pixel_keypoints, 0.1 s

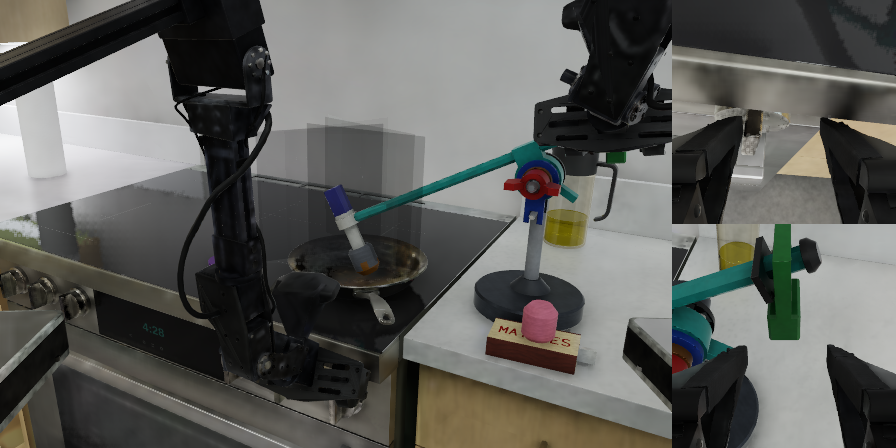R 315 -90 669, 45 5 89, 89 2 -45, 45. L 8 222 789, 47 36 80, 86 -1 -50, 44. Camera 397, 0 -94 -33

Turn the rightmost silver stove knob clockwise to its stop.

R774349500749383498809379501 L464737489533765489494754488
